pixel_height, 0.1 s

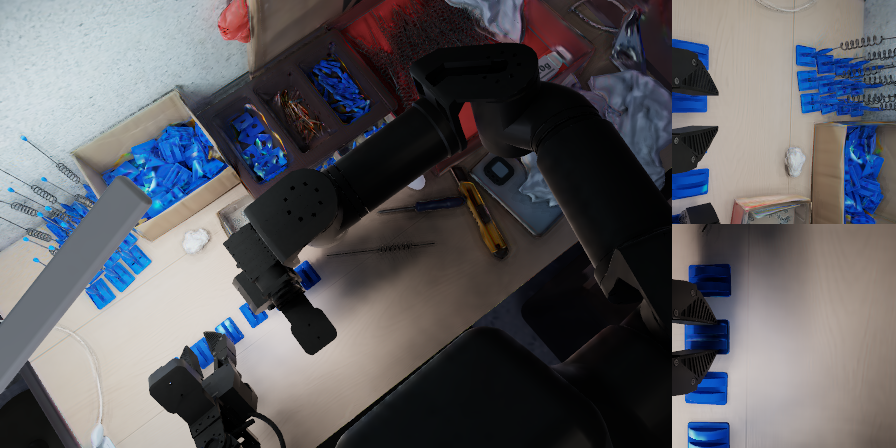R -97 925 106, 0 100 1, -79 0 -61, 23. L -205 872 15, -38 79 49, 79 0 62, 30. Camera 943, 0 97 23, 100 0 0

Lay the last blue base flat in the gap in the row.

R278294017500500499489 L202348071500500500501
